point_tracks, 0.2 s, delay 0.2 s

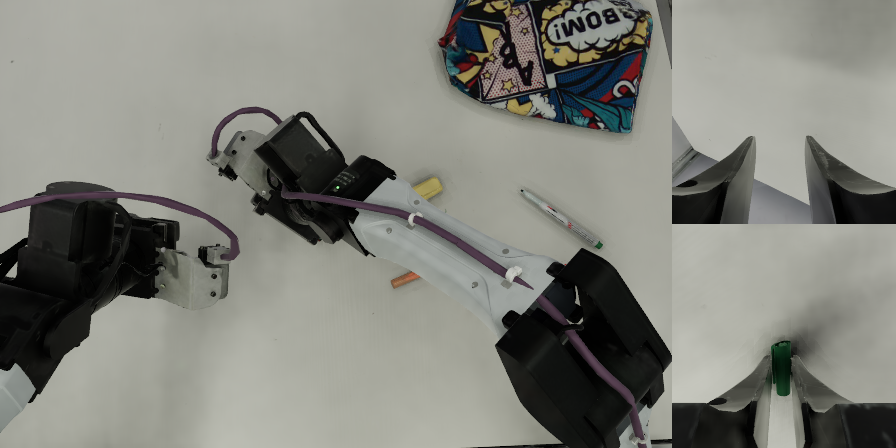R -48 -8 770, -41 0 91, 49 -84 22, 13. L -245 13 667, 16 -24 96, -10 96 26, 33. Camera 758, -1 -27 -96
0: (336.5, 217.0, 0.661)
1: (295.3, 228.2, 0.767)
2: (307.1, 208.6, 0.774)
10: (71.0, 265.9, 0.552)
11: (132.3, 255.8, 0.674)
12: (132.4, 213.3, 0.660)

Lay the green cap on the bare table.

0: (330.6, 219.5, 0.664)
1: (284.6, 239.0, 0.765)
2: (303.3, 205.2, 0.779)
10: (70.3, 266.3, 0.552)
11: (131.2, 257.7, 0.674)
12: (132.4, 214.2, 0.661)
